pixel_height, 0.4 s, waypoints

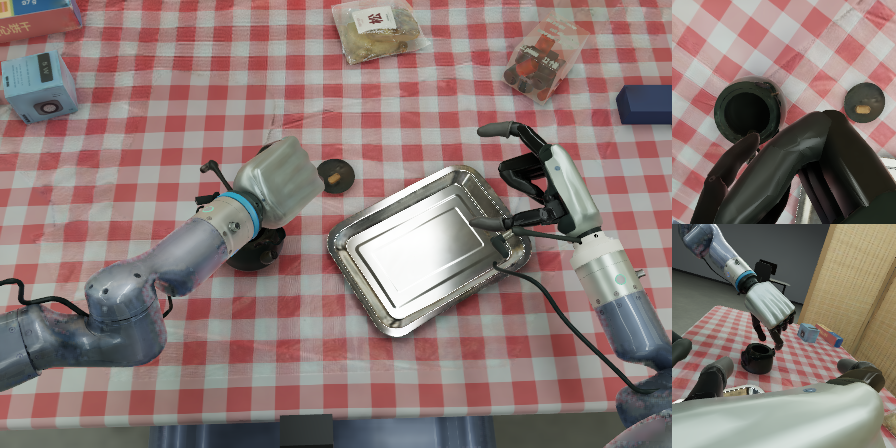R 179 675 388, -99 6 13, 11 -28 95, 94, tips 1 76 137, -9 158 143, -16 91 88, -32 91 75, -50 89 66. L -67 762 403, -11 99 13, 78 0 62, 43, tips 10 90 119, 28 127 140, 27 87 81, 43 82 71, 59 85 60. Camera 862, 1 90 44, 100 -1 0

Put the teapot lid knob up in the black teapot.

R482178186500500500505t500500500i500499500 L325168069488511492490t499502497i500496499
